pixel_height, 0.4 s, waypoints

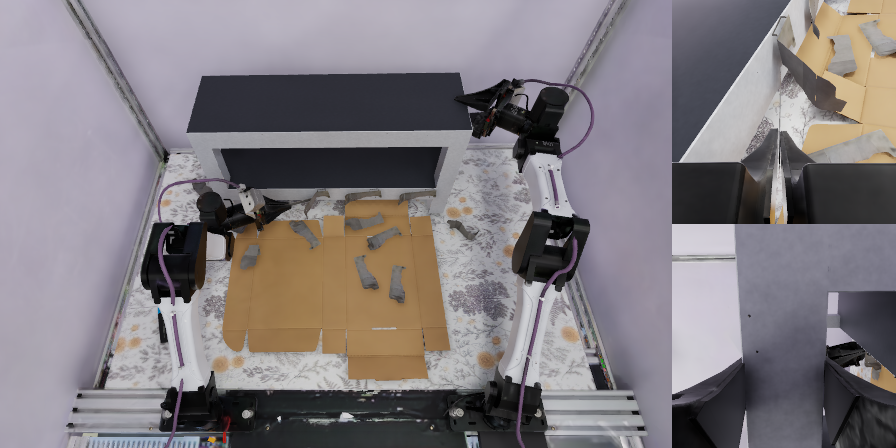R 269 672 727, -81 -1 59, -1 100 0, 50. L -151 879 599, 93 1 36, 35 23 -91, 2. Camera 977, -2 85 52, 100 2 0

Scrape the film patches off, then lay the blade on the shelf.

R459109301499498500458 L290205110530495512498
